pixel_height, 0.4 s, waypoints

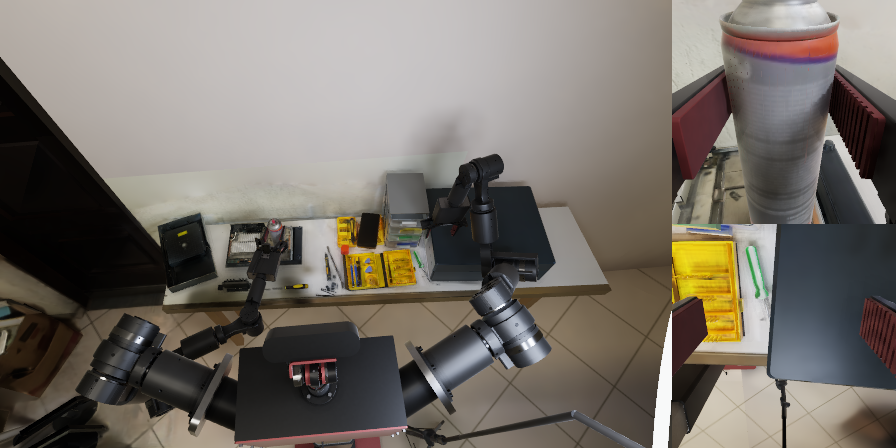R 338 1143 674, 0 100 5, 100 0 8, 86. L -255 1178 730, 12 18 98, 99 0 -12, 52. Camera 1353, -2 84 54, 100 3 0

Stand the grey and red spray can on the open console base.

R439235211 L276230171500501501460
